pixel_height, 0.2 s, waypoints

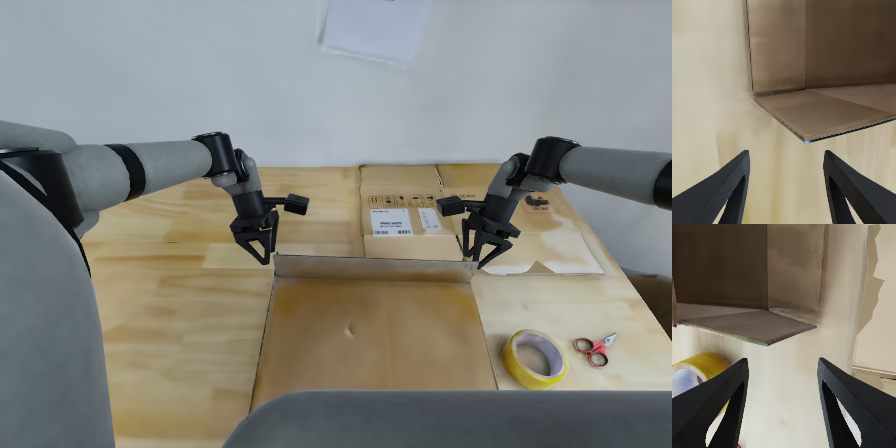R 282 523 409, -25 89 -39, 0 40 92, 45. L -131 528 419, 23 89 -38, -5 -38 -92, 46. Base. Camera 632, 1 72 69, 100 -1 0

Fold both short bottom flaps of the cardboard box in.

R472256109498500498501 L268251105498501503499 B500500500
